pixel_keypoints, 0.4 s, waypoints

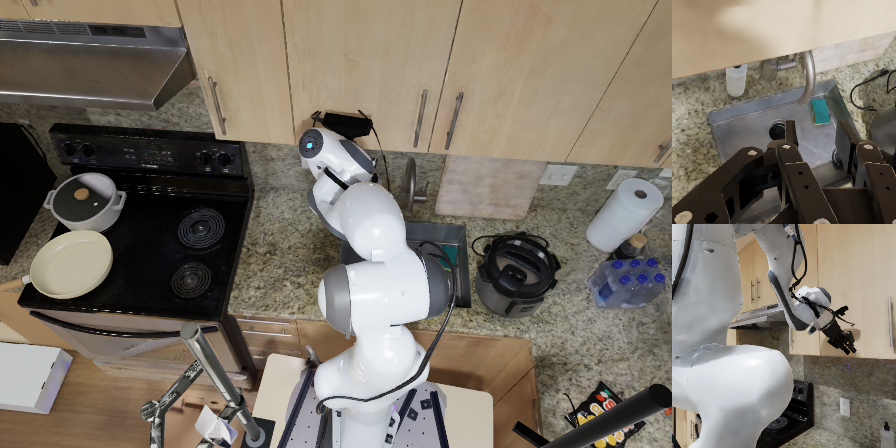R 84 -178 1372, 42 0 91, 88 24 -40, 33. Camera 1637, 0 -58 -82

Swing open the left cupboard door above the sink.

R553363390555359398571366404
